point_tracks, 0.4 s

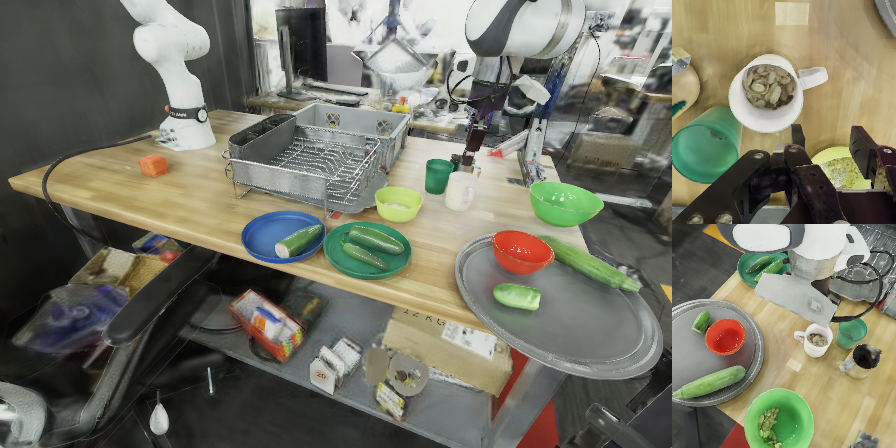R 307 -155 757, -6 83 55, -33 50 -80, 39. Camera 436, 2 -83 -55
0: (484.2, 104.2, 0.691)
1: (468.1, 153.4, 0.781)
2: (468.0, 162.0, 0.734)

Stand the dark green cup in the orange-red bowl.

0: (452.7, 96.2, 0.754)
1: (443.8, 139.1, 0.852)
2: (441.3, 149.0, 0.811)
